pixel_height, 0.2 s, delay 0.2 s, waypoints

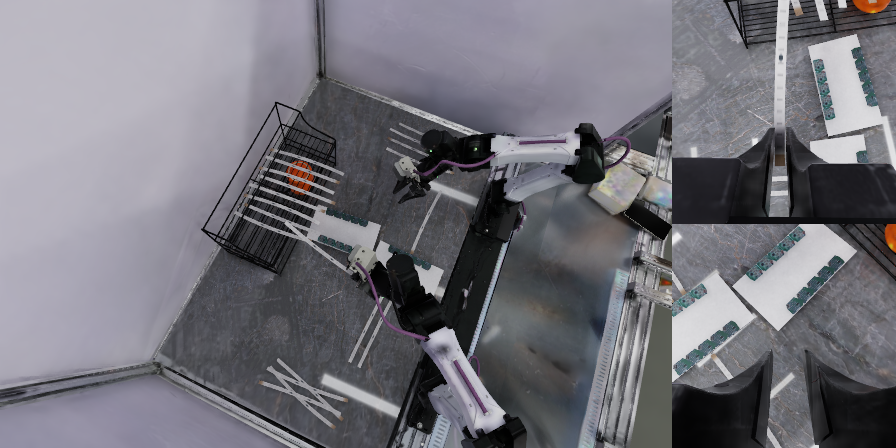R 187 972 401, -74 56 -37, -43 3 90, 28. L 53 918 160, -71 55 44, 53 1 85, 8. Camera 1142, 1 95 31, 100 -1 0

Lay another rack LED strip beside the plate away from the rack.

R385182202502536498501 L367274227499532502492
